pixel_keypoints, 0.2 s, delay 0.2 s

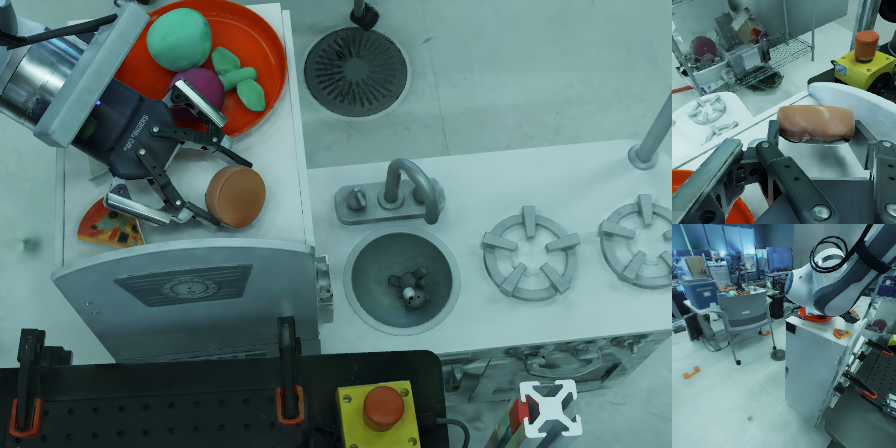R -105 -30 875, 82 51 26, -44 86 -26, 59. Camera 822, 0 -42 -91

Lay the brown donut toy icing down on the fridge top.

R285354513416394514370514512
